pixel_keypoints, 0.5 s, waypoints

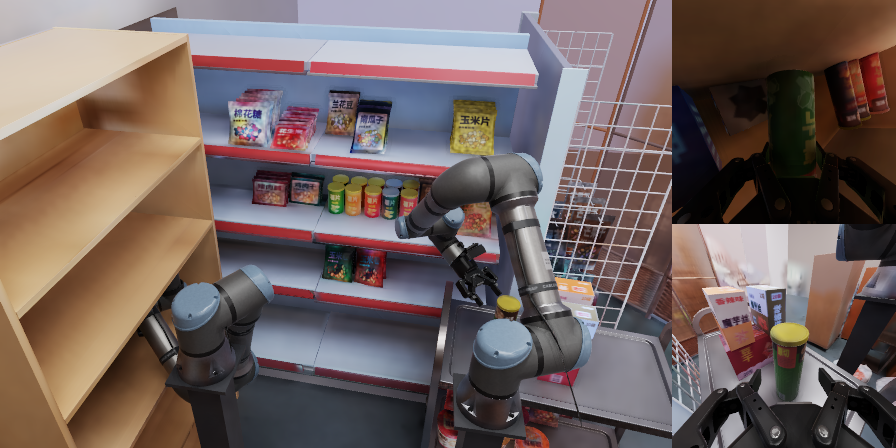R 504 248 1625, 52 76 -39, -81 30 -50, 87. L -798 327 1620, -86 27 -44, 49 18 -85, 68. Camera 1272, 0 -84 -54

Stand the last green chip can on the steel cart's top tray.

R631570500666603501642624498 L310615525272633544272621521
